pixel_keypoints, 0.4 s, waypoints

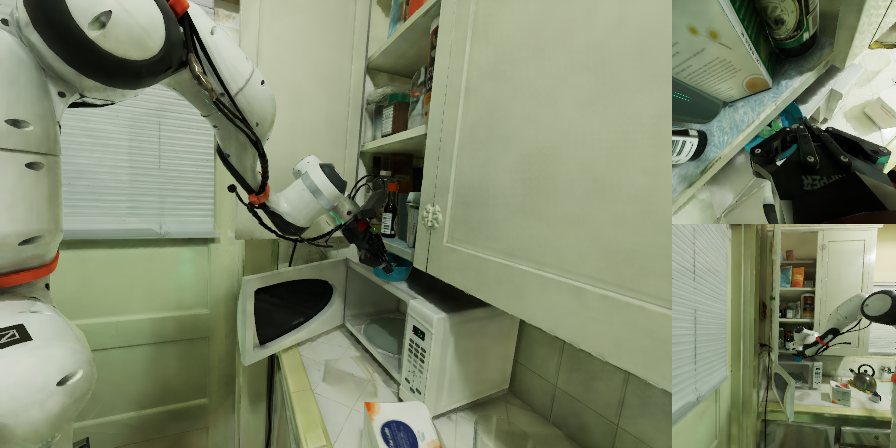R 136 116 713, 64 76 12, -35 43 -83, 5. Camera 503, 7 -99 -13

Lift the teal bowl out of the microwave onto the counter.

R519510488549560484547565493
